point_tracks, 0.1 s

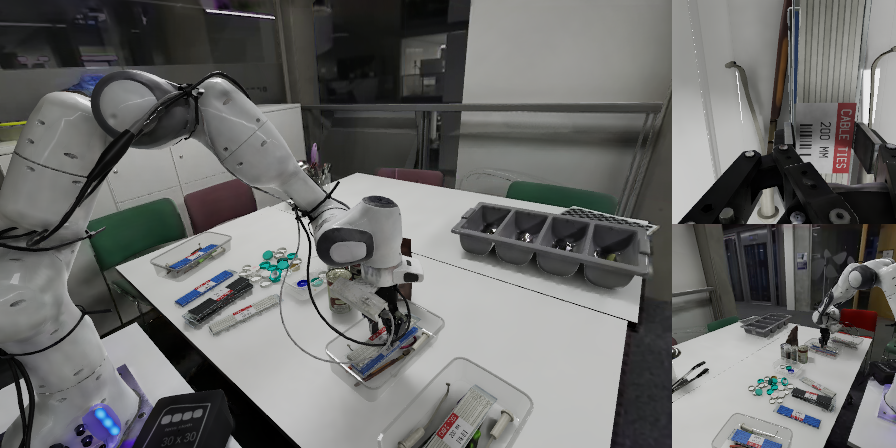R 111 267 778, 7 92 39, -66 -25 71, 48. Camera 627, -7 -91 -41
0: (381.9, 294.3, 0.731)
1: (394.1, 343.7, 0.754)
2: (372.4, 329.4, 0.802)

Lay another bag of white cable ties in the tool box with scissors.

0: (385.5, 297.6, 0.738)
1: (390.7, 341.4, 0.777)
2: (381.4, 335.3, 0.797)
